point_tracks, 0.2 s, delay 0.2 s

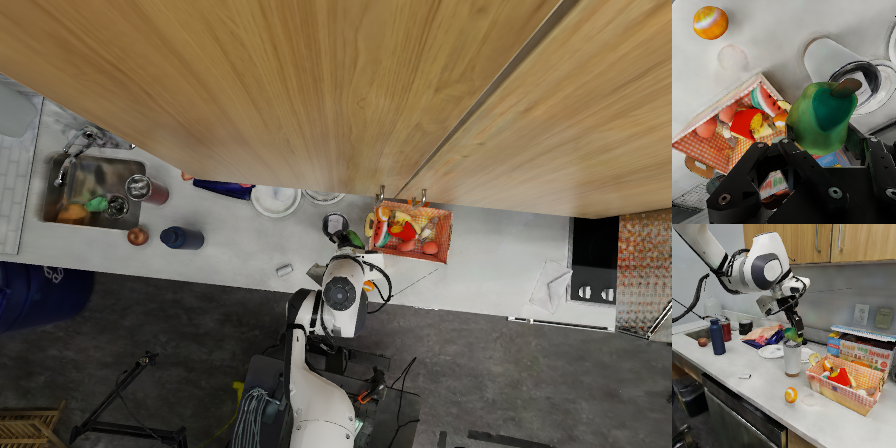R 53 52 1112, 14 -26 96, -75 -66 -7, 55. Camera 1357, -1 -9 -100
0: (350.4, 256.2, 0.997)
1: (364.2, 250.6, 1.115)
2: (344.8, 233.5, 1.109)

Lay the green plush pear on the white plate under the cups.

0: (306.0, 260.1, 1.001)
1: (315.0, 245.3, 1.117)
2: (305.1, 238.1, 1.110)
